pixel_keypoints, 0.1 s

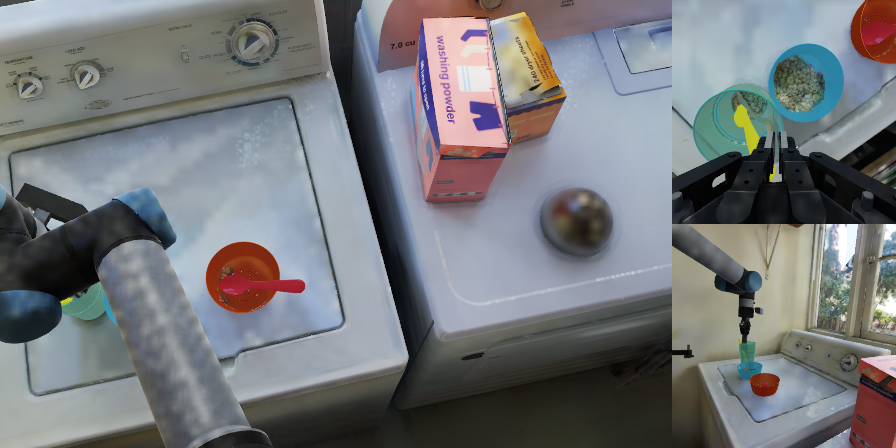R -377 89 1140, 11 40 91, 91 33 -25, 5. Camera 1274, 0 -35 -94

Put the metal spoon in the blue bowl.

R201548500233589500245596501
